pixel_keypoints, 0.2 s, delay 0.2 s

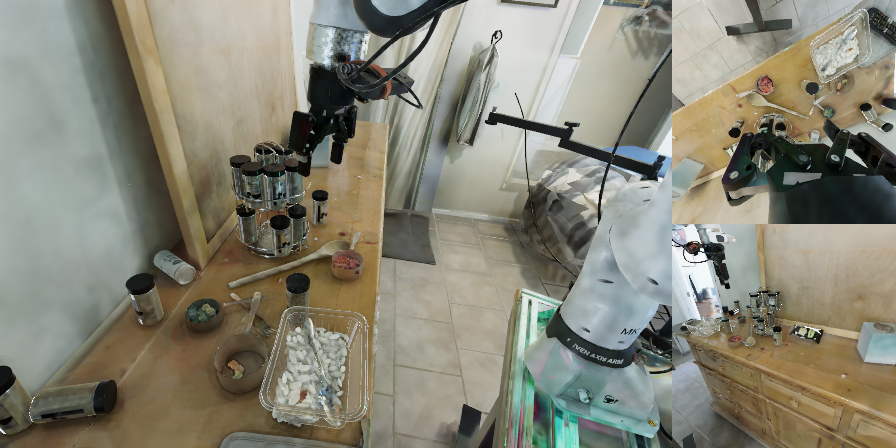R -27 -96 597, -14 84 52, -57 36 -74, 87. Camera 515, 6 -84 -54

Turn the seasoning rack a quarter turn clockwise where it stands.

R446268633463358615428376631
